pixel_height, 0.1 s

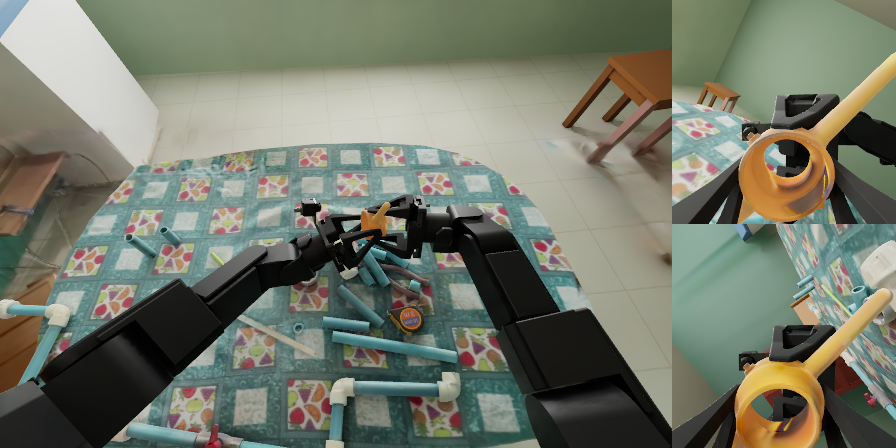R 57 493 285, -99 7 11, 0 85 -53, 58. L 52 496 283, 91 -18 36, 23 -51 -83, 58. Base. Camera 654, -2 86 50, 100 3 0

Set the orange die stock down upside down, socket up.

R373225162500500500458 L370225162500500499459 B500500500
